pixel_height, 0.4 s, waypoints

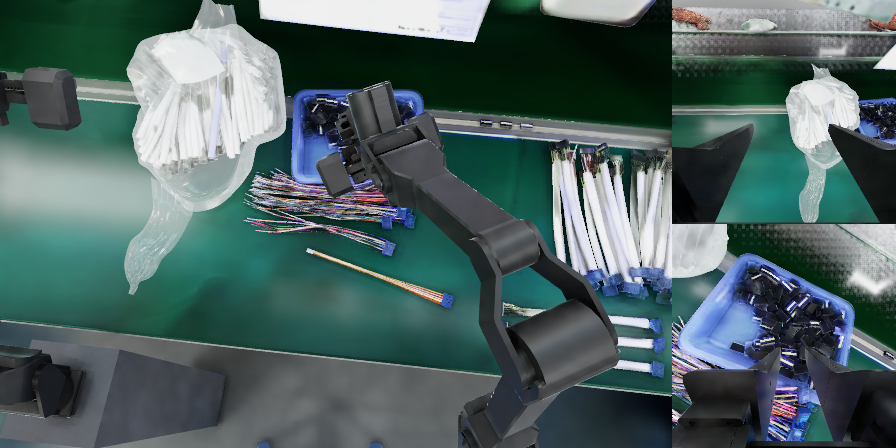R 61 675 389, -5 80 59, 92 -20 35, 29. L -369 468 365, 10 67 74, 99 -1 -12, 86. Camera 738, 0 93 36, 100 0 0

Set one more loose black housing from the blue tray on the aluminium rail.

R371155037500500500499 L034082271500500500501
